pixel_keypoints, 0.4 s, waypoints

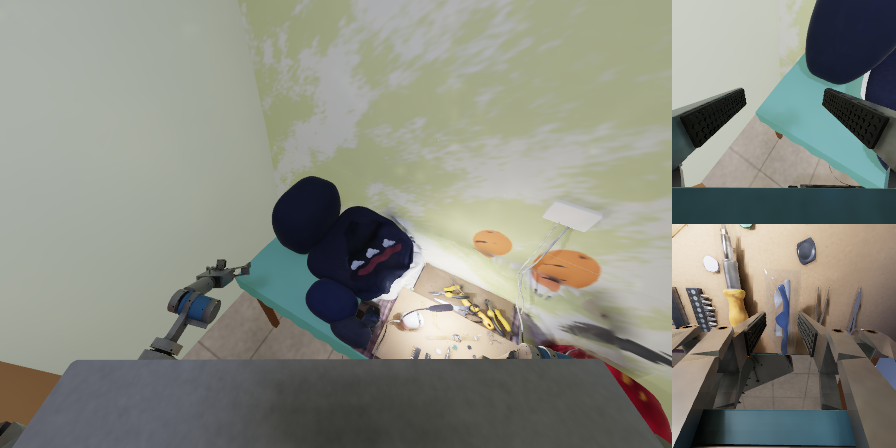R 457 557 802, 1 68 73, 86 37 -35, 43. L -399 165 930, -1 -8 100, 100 -1 1, 93. Base. Camera 1011, -1 -69 -73

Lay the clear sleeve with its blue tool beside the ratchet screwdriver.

R642727515620731510634743516 L389573500 B500500500
